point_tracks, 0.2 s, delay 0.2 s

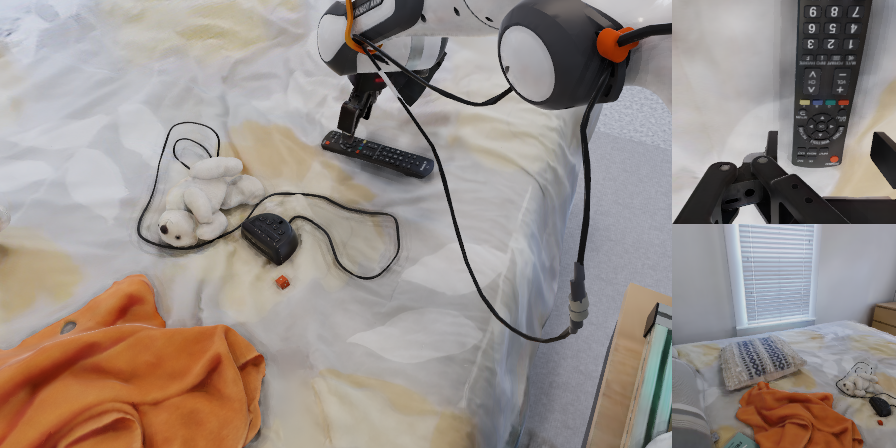R 36 -177 1198, -16 60 78, -44 67 -60, 70. Camera 840, 0 -66 -75
0: (368.8, 75.5, 1.104)
1: (366.1, 112.7, 1.225)
2: (345.0, 141.3, 1.171)

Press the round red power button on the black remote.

0: (369.6, 75.0, 1.099)
1: (366.9, 112.7, 1.220)
2: (346.0, 141.4, 1.165)
